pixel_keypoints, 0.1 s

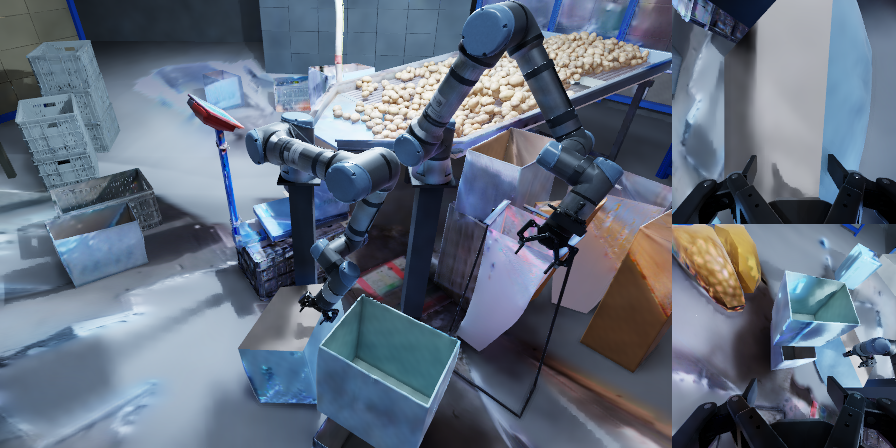R 535 110 1127, -52 81 27, -76 -58 28, 87. L -97 355 1563, -47 63 62, 83 55 8, 87. Camera 1517, 0 -82 -57

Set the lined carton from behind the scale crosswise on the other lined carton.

R721507500710578499674541501 L457592505464632499437613510
